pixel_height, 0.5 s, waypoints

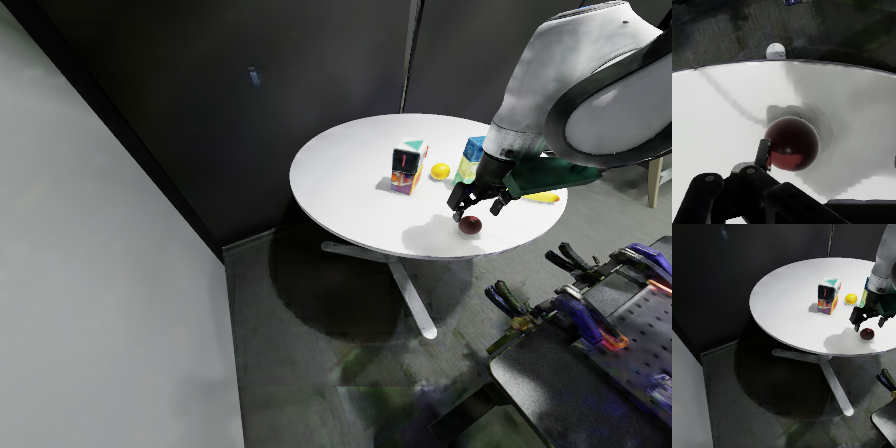R 297 372 359, 1 100 0, -99 1 -15, 88. Camera 455, -6 71 70, 100 8 0

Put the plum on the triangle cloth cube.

R477212072500498501500
